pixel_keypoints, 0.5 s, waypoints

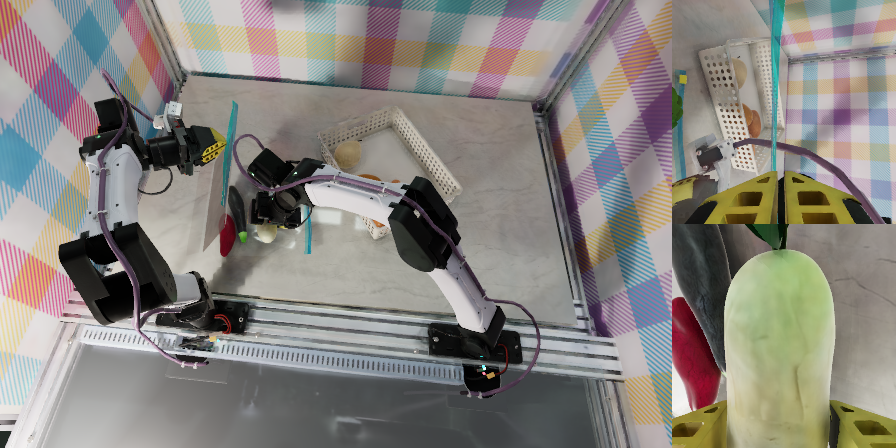R -166 -5 903, -47 35 81, 88 13 45, 49. L -235 -166 763, 83 -28 49, 33 -46 -82, 3. Camera 860, 2 -47 -88

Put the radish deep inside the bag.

R443473514420498522429501501 L323395501386374503385383496
